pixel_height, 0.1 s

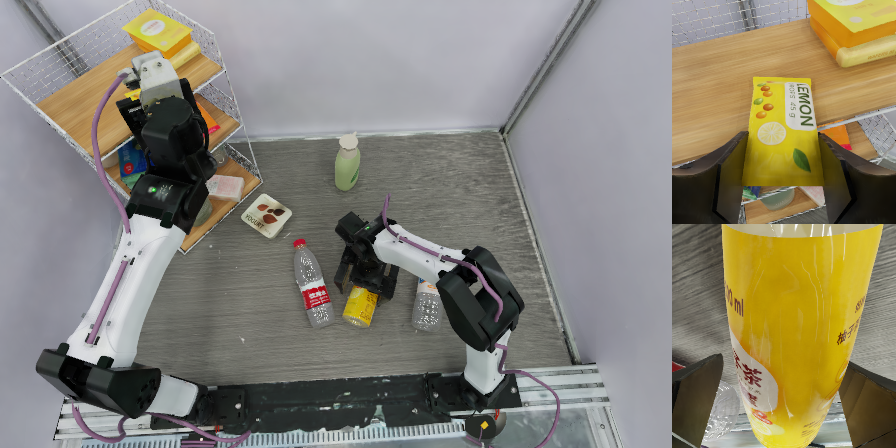R 64 894 242, -2 100 -8, 95 -1 -32, 88. L -313 486 456, -58 5 82, 82 9 57, 56. Camera 922, 0 90 44, 100 0 0

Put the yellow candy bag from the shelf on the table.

R364296022498501500500 L178132447503524495459
